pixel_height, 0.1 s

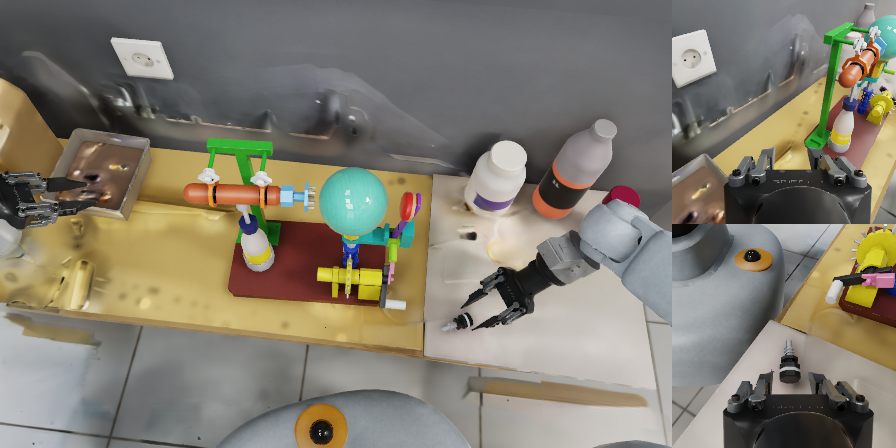R 254 958 302, -60 77 -23, -35 0 94, 43. L -407 737 437, 69 57 45, 54 0 -84, 40. Camera 991, 0 89 46, 100 0 0

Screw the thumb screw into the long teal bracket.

R469319029500500500500 L084194254500500500499
